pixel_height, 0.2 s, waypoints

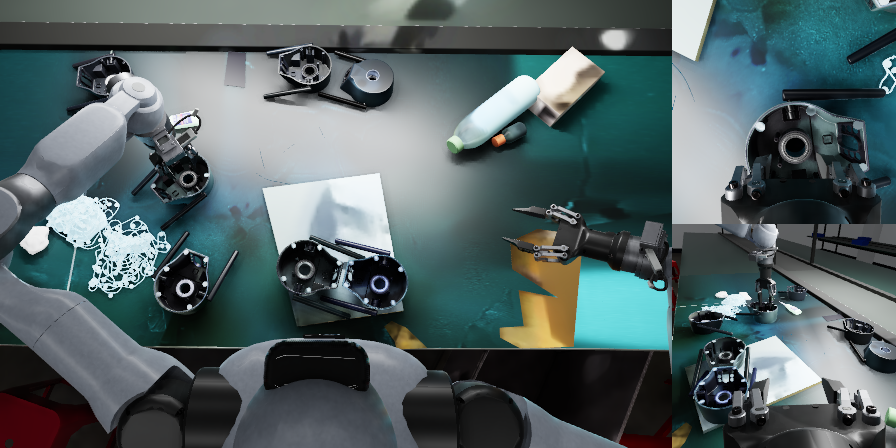R 338 883 290, -82 42 39, 40 -8 91, 60. L -354 1081 489, 0 100 1, -80 1 -59, 52. Camera 1156, 1 95 31, 100 -1 0

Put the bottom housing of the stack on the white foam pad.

R513225274500500500501 L187176048499500500500
